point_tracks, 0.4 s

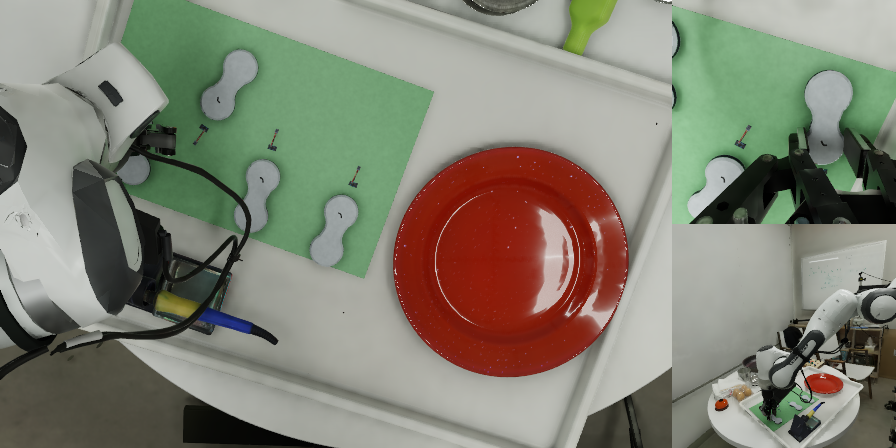R -210 -94 830, 4 -14 99, -100 -8 3, 34. Camera 855, -3 15 -99
0: (91.9, 137.0, 0.711)
1: (157.9, 134.6, 0.829)
2: (105.9, 130.5, 0.831)

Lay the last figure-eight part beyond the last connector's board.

0: (89.7, 138.5, 0.713)
1: (138.4, 134.6, 0.832)
2: (119.1, 133.6, 0.832)
